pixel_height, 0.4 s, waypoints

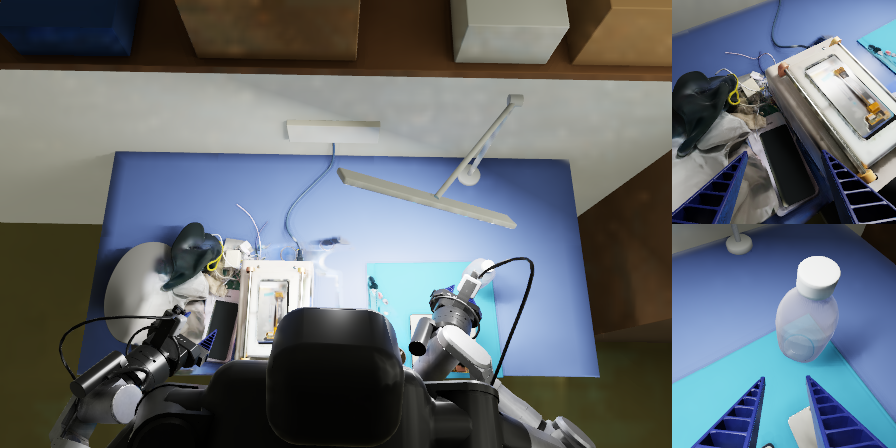R 316 1237 238, 36 67 64, 88 -2 -47, 41. L -299 1150 147, 40 67 62, 85 -2 -53, 73. Camera 1340, 0 95 32, 100 0 0

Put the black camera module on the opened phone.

R418285041461482515499 L201324191500500500499
